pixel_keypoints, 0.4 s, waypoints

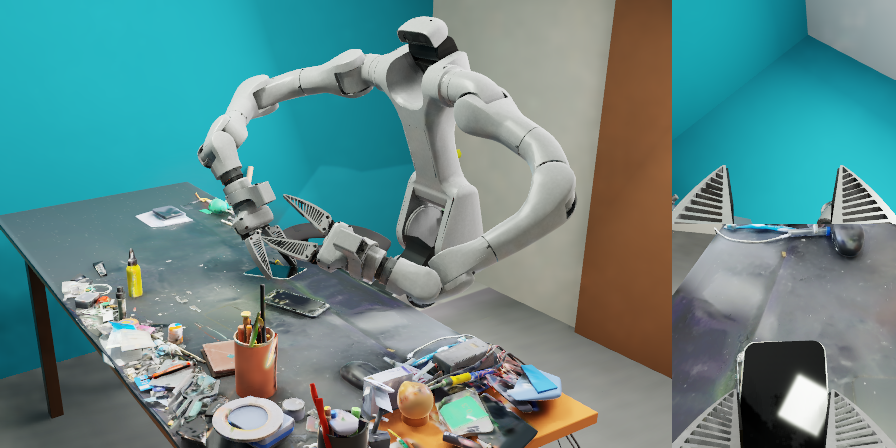R -137 108 1820, 47 88 -7, -66 30 -69, 73. L -122 -10 1555, -89 -41 21, 45 -86 24, 90. Base. Camera 830, 0 -94 -34

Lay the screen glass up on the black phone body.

R430514500461571508439588508 L494531502456461502430533502 B500500500
